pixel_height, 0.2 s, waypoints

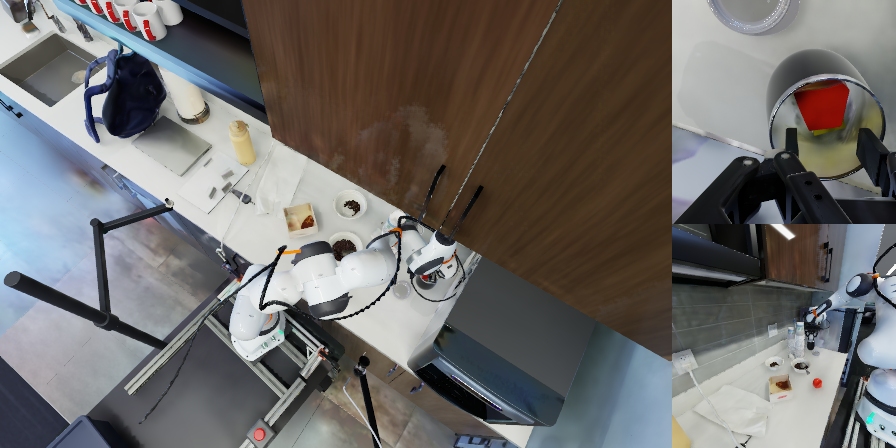R 381 1482 534, 8 100 -1, 23 -1 97, 42. Camera 1602, 0 89 45, 100 0 0

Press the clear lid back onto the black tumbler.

R424270159500474503499
